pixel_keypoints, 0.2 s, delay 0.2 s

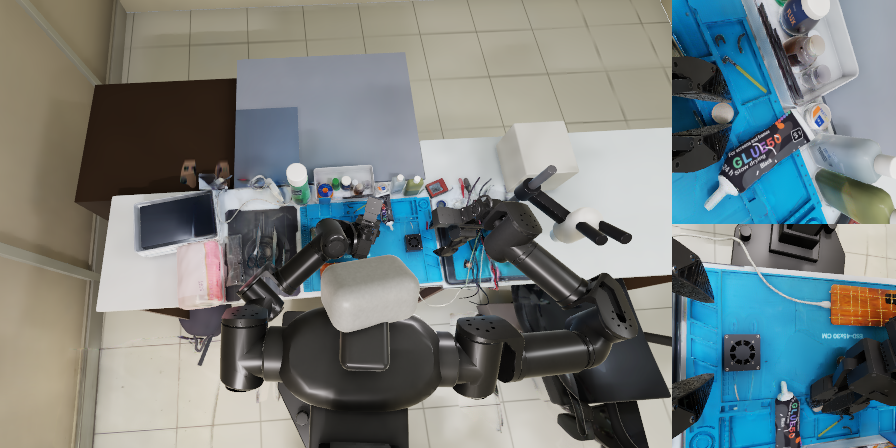R 304 50 1153, -35 33 88, -8 -94 32, 71. L 119 -19 1291, 19 -31 93, 94 32 -9, 21. Camera 1230, 1 -32 -95

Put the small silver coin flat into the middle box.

R620506500598547499594501501 L530508500538495500530490499
